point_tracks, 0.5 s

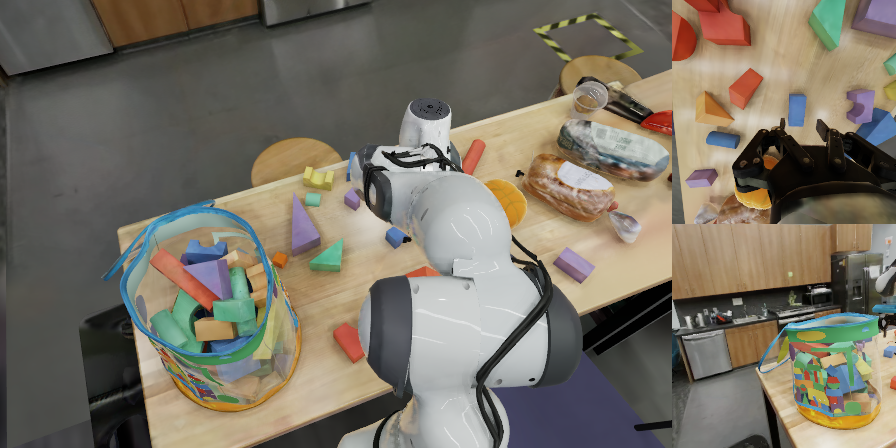R 162 -21 1107, 1 52 85, -60 -68 43, 57. Camera 1031, 0 -52 -85
0: (413.1, 183.7, 1.005)
1: (417.7, 226.2, 1.091)
2: (395.6, 203.7, 1.124)

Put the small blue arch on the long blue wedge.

0: (410.1, 199.0, 1.052)
1: (415.7, 239.8, 1.136)
2: (392.0, 215.5, 1.172)
